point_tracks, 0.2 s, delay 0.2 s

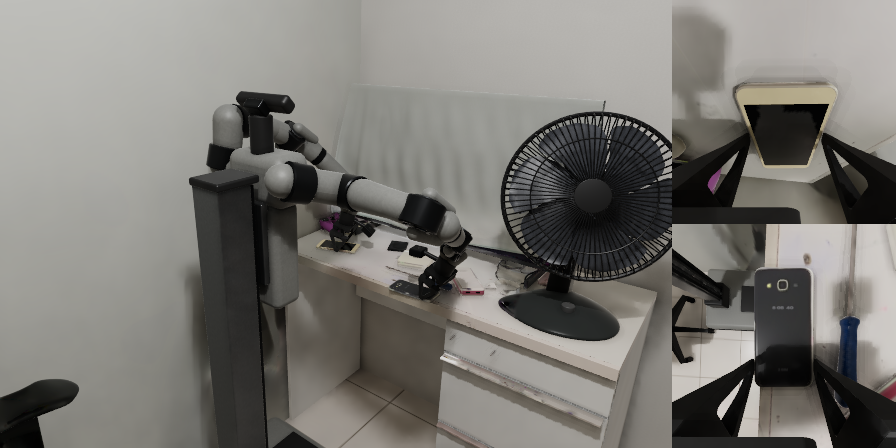R 275 200 1487, -34 75 56, 61 -28 74, 71. L 17 75 1833, -21 89 40, -34 32 -88, 88. Camera 715, 0 -94 -34
0: (446.7, 262.6, 1.419)
1: (420.7, 297.1, 1.453)
2: (435.0, 285.4, 1.521)
10: (347.8, 215.1, 1.785)
11: (335.7, 249.7, 1.786)
12: (345.5, 239.2, 1.881)

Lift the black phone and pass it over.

0: (447.0, 260.9, 1.418)
1: (423.8, 292.4, 1.467)
2: (431.9, 286.0, 1.505)
10: (347.8, 214.5, 1.784)
11: (335.5, 249.2, 1.784)
12: (345.4, 238.6, 1.881)
